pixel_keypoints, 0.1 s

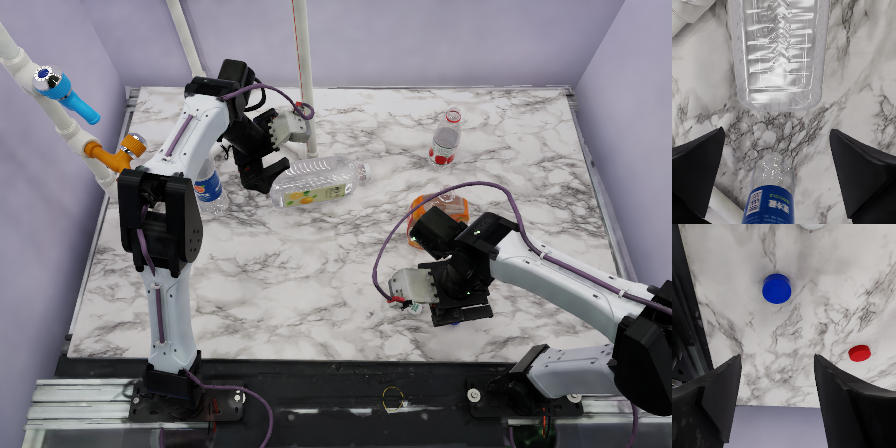R 238 140 911, 0 49 87, -16 -86 48, 60. L -149 -111 1028, 43 34 83, 24 85 -47, 88. Camera 957, 0 -49 -87

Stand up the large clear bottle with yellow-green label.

R646575500635647498623582501 L396380509436455508426388510
